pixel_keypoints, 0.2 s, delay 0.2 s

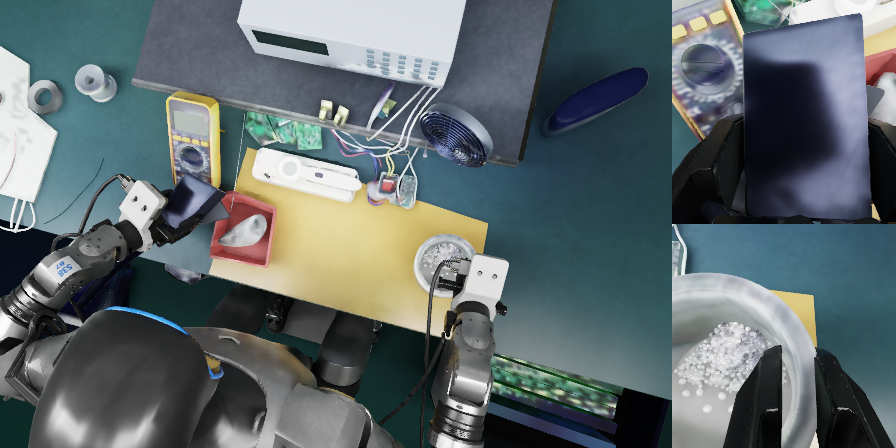R 221 66 761, 22 -61 76, 97 21 -11, 13. L -251 -30 783, 56 -44 70, 73 66 -18, 55. Camera 876, -9 -9 -99

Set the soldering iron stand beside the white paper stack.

R620634508609550508622552511 L257516505323466514307449502
